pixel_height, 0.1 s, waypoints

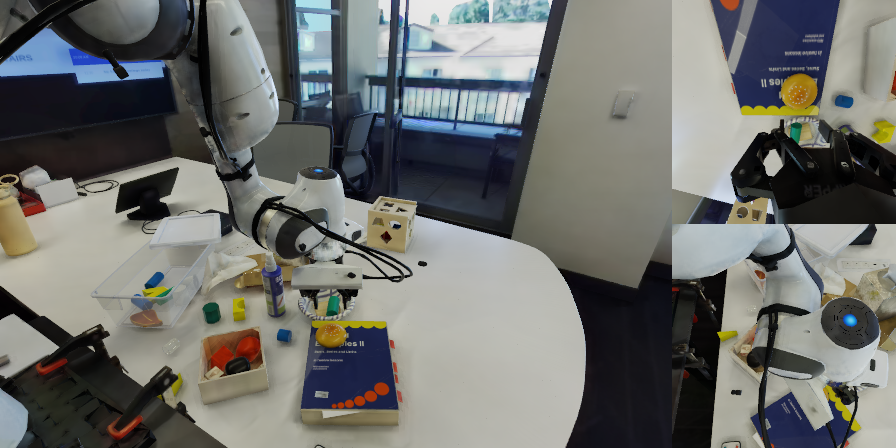R -22 533 659, 4 99 14, -100 3 6, 63. Camera 638, -1 44 90, 100 2 0

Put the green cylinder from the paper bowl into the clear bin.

R329296107519504498488
